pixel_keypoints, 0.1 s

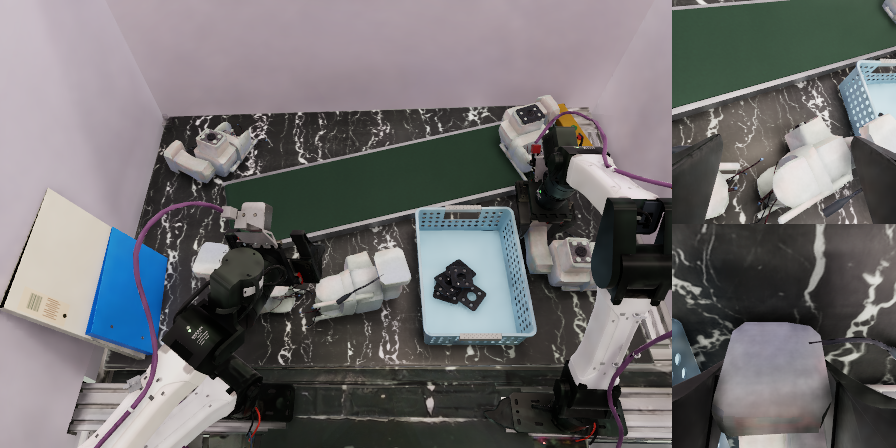R 447 11 1063, 6 36 93, 100 0 -6, 59. L -72 39 847, 33 -63 70, 91 0 -42, 92. Camera 968, -5 -52 -85

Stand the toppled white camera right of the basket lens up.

R719476499675509499723508498 L431607500488534500433532500
